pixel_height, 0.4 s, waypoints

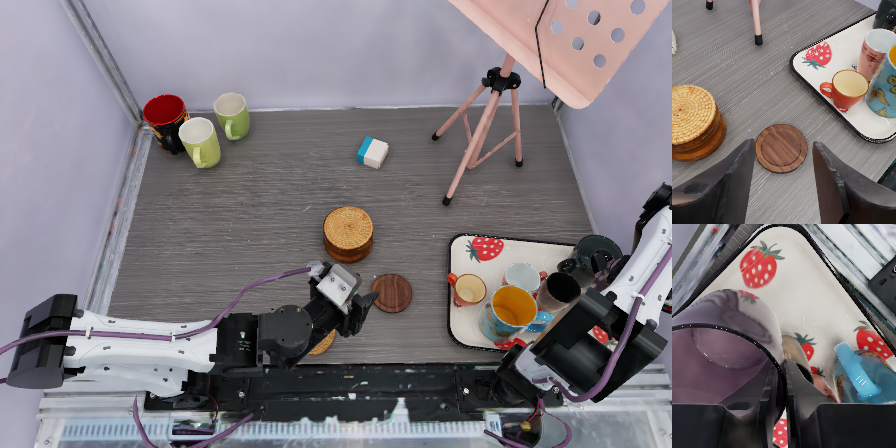R 482 775 292, 28 91 -31, -75 1 -66, 7. L 29 729 301, 70 12 71, 71 -2 -70, 43. Camera 951, -2 86 50, 100 2 0

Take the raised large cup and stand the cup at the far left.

R586264200505450493493 L362287216500499503499
